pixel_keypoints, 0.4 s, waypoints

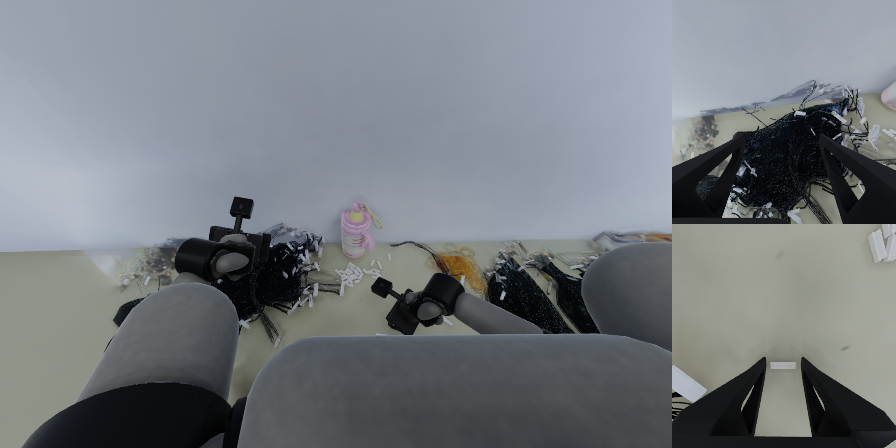R 168 267 663, -19 57 80, 62 -56 55, 42. L -235 43 618, -13 -7 99, 98 16 14, 89. Base. Camera 678, 0 -69 -72

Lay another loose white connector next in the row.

R578622494552655491565626499 L397537500
